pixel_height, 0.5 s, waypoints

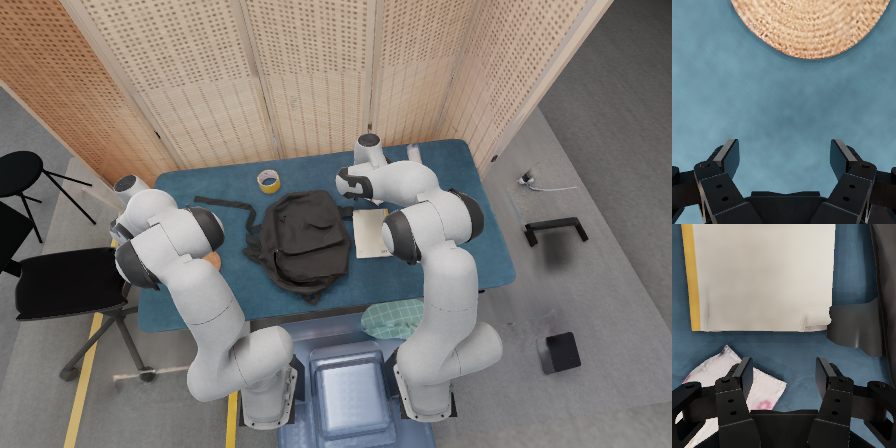R 82 1146 743, 0 100 0, -100 0 -7, 50. L -650 1156 597, 0 100 0, -62 0 -78, 71. Camera 1225, -2 88 48, 100 2 0

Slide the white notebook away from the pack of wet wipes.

R364204028500501500500 L177249047501491500501
